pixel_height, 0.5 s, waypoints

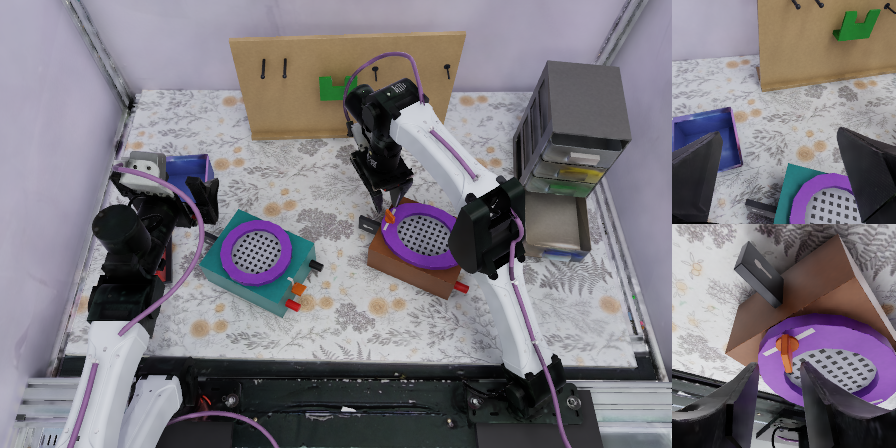R 82 835 526, -6 100 2, 91 5 42, 32. L -259 687 481, 18 5 98, 98 -6 -18, 88. Camera 972, -1 87 50, 100 2 0

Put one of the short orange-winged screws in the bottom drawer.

R390204141498500495499 L187179285
